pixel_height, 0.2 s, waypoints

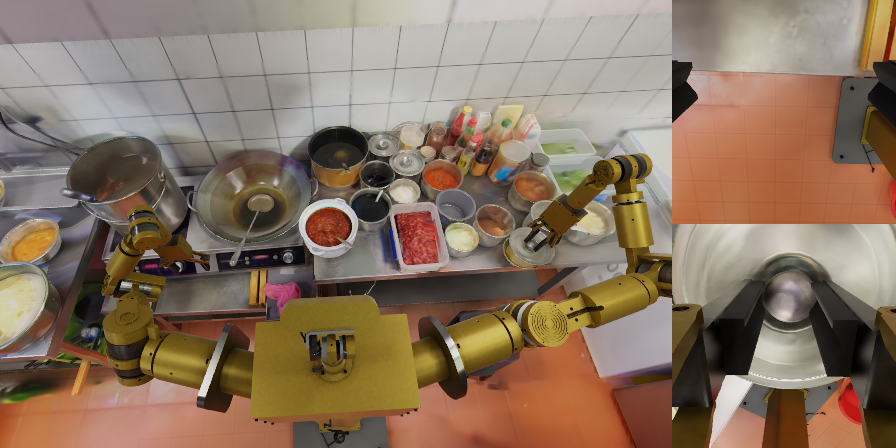R 640 1056 560, -1 100 2, 55 2 -83, 26. L -522 1152 513, 1 100 2, 100 -1 8, 91. Camera 1428, -1 85 52, 100 2 0

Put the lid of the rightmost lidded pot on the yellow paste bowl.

R533245361499501500474 L194270276500500500500
